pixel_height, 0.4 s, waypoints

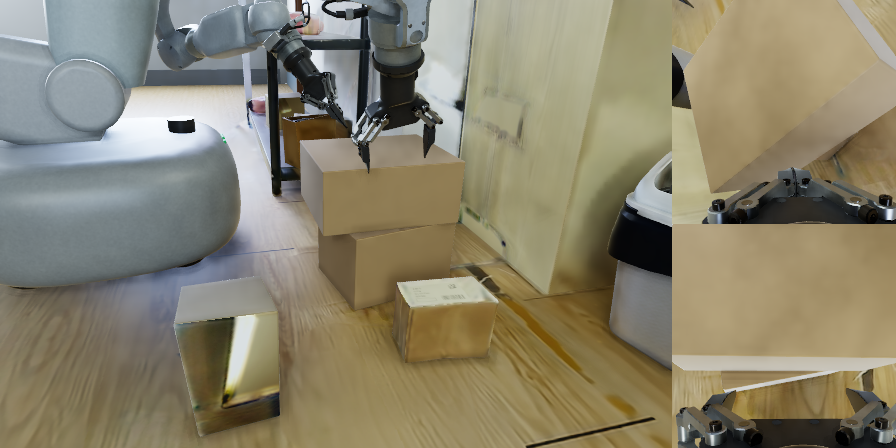R 101 220 733, 10 92 38, 95 -20 24, 97. L 21 220 1021, 58 71 -40, -72 68 15, 0. Camera 507, 0 41 91, 100 -1 0

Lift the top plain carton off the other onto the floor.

R391189234500500501500 L350148241500500501500
